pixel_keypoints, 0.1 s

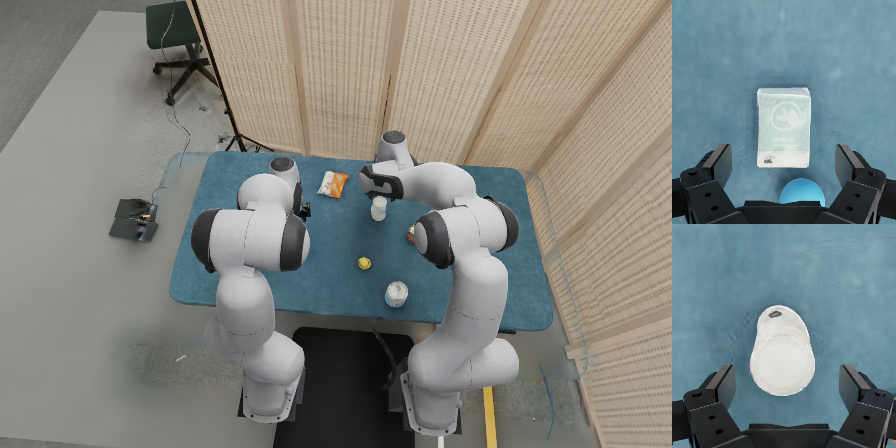R 173 -100 1386, 0 50 87, 99 11 -6, 70. L -159 -12 1342, -1 50 87, 99 -9 7, 72. Camera 1265, 1 -50 -87

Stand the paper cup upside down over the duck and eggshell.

R549433504535461503555463504 L454469500470494500443497500
